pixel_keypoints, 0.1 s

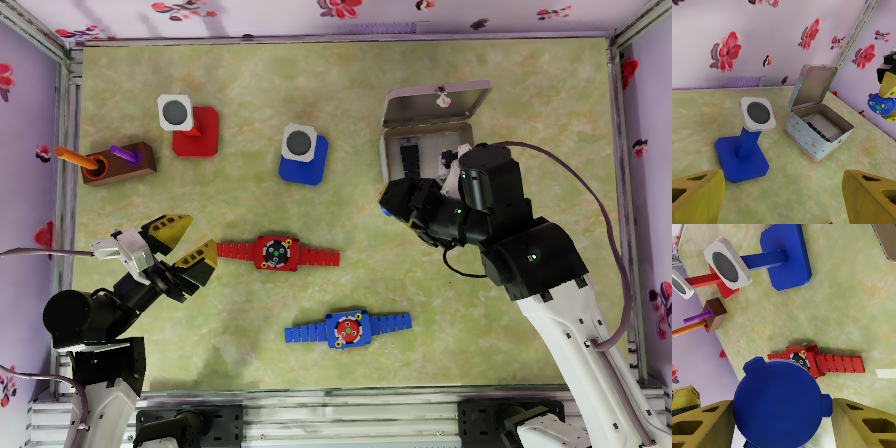R 88 -27 652, -65 -19 74, 62 43 65, 46. L -206 13 637, 69 -71 16, 69 58 -43, 57. Camera 862, 0 -9 -100

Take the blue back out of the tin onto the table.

R614507502531481481546504473 L321606492401558471376502486
